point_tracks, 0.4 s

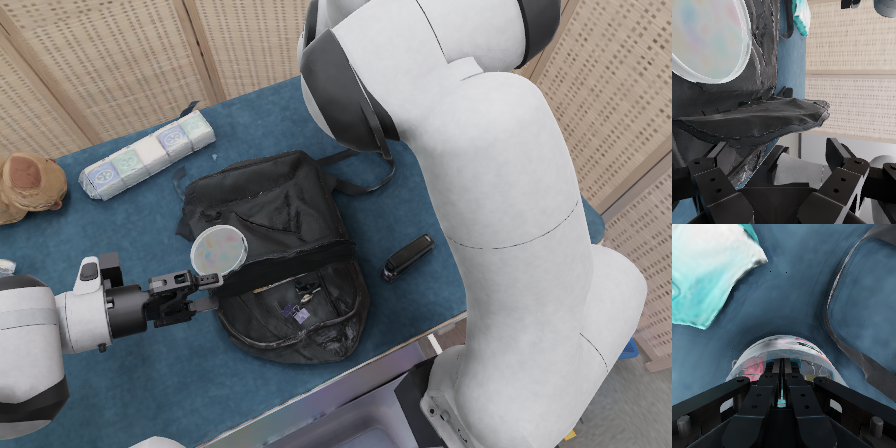R 69 -236 1002, -1 49 87, -53 74 -42, 1. L -198 111 703, 89 -15 43, 29 -55 -78, 79. Camera 805, -1 -47 -88
0: (370.0, 82.7, 0.897)
1: (368.1, 119.8, 1.006)
2: (363.5, 125.6, 0.997)
10: (134.7, 308.9, 0.650)
11: (217.2, 278.0, 0.664)
12: (212.9, 304.1, 0.741)

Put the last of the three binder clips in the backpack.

0: (367.2, 87.6, 0.894)
1: (366.4, 125.3, 1.002)
2: (359.6, 129.2, 0.996)
